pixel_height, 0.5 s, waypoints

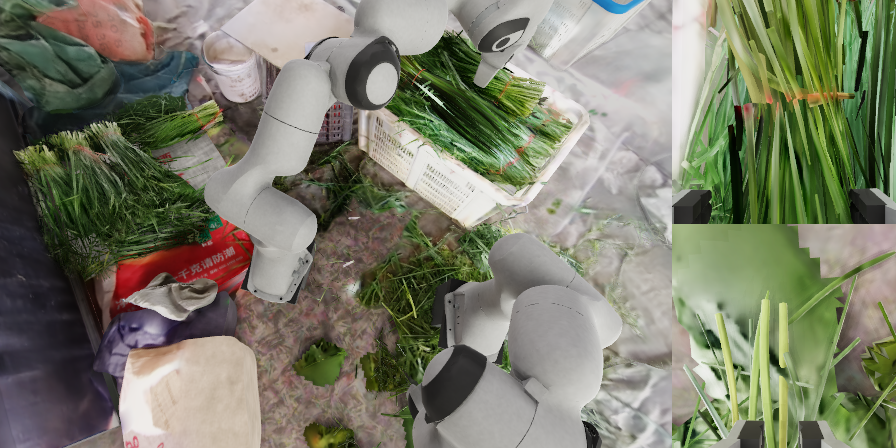R 310 1059 -174, 11 98 18, -86 0 51, 18. L 473 706 750, 14 98 16, -63 21 -74, 78. Camera 1160, 1 94 35, 100 -1 0

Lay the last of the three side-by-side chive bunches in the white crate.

R439407142500500500501 L470051529499486501500
